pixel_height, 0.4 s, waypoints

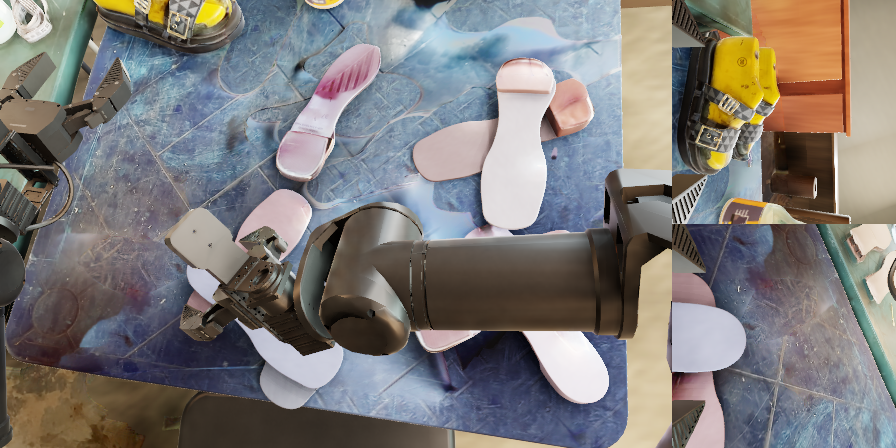R -261 656 150, -63 73 26, 55 18 82, 108. L -422 538 446, 16 26 95, 98 1 -17, 108. Camera 703, -13 94 32, 99 14 0

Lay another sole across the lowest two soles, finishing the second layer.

R220268067499501499499
